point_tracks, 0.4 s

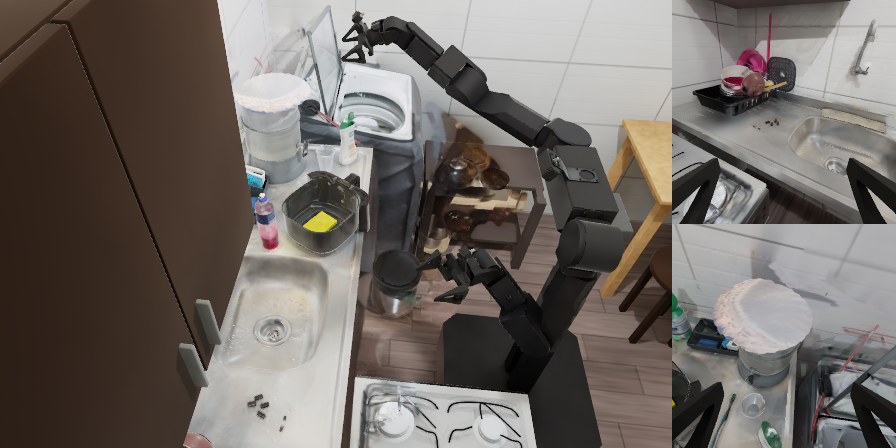R 32 -595 1698, -89 24 39, 2 -84 55, 99. L 248 157 1329, -93 28 -25, -37 -71 59, 99. Base. Camera 1470, 0 -69 -73
0: (377.8, 35.1, 1.651)
1: (345.2, 60.3, 1.666)
2: (345.4, 37.7, 1.731)
10: (468.1, 269.4, 1.358)
11: (418.6, 265.9, 1.364)
12: (440.2, 301.1, 1.294)
base: (0.000, 0.000, 0.000)

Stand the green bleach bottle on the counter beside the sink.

0: (377.8, 35.0, 1.651)
1: (345.2, 60.3, 1.666)
2: (345.5, 37.7, 1.731)
base: (0.020, 0.001, -0.006)
